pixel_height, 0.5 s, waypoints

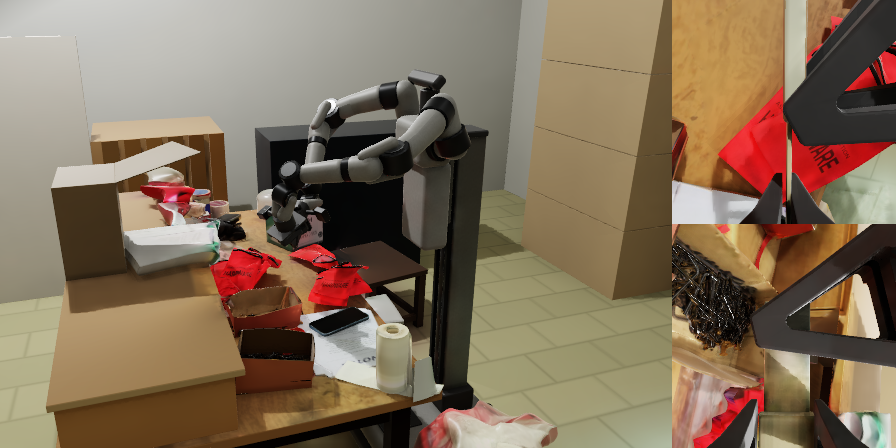R -145 675 1730, -28 41 -87, -36 -88 -30, 24. L -124 683 1691, 19 86 48, 67 -47 58, 3. Camera 880, 0 34 94, 100 0 0

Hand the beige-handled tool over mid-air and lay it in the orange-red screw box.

R288237205501500500521 L294245196501501501497
